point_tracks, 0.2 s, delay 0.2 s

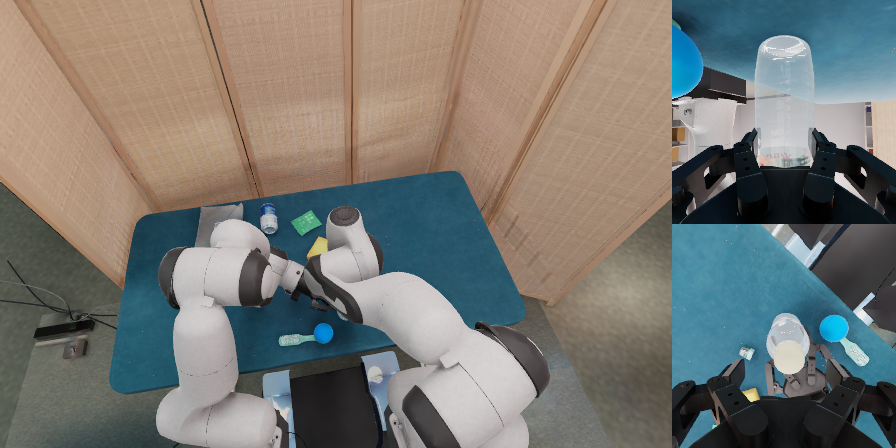R 25 168 1137, 2 57 82, -65 63 -43, 85. L 22 245 1240, 90 43 4, 34 -78 53, 50. Camera 1262, -2 -57 -82
0: (344.5, 260.7, 1.039)
1: (355.5, 268.6, 1.160)
2: (333.1, 293.2, 1.115)
10: (309.2, 284.0, 1.234)
11: (346.3, 290.3, 1.258)
12: (339.1, 309.3, 1.221)

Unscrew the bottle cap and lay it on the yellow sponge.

0: (346.3, 263.2, 1.031)
1: (353.4, 275.2, 1.144)
2: (339.1, 291.1, 1.115)
10: (310.0, 282.3, 1.240)
11: (345.0, 293.7, 1.252)
12: (341.9, 301.9, 1.236)
